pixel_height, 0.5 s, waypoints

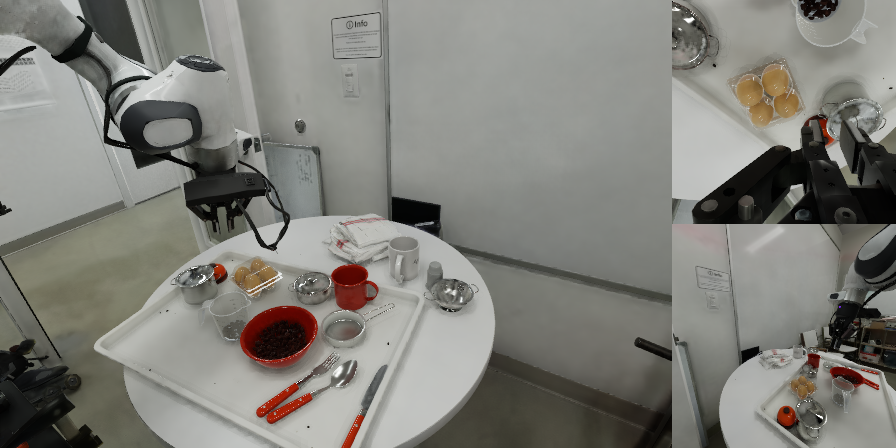R -274 339 691, -18 95 26, -93 -8 -36, 16. Camera 598, -4 46 89, 100 9 0

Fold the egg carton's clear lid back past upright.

R246235208506485496491
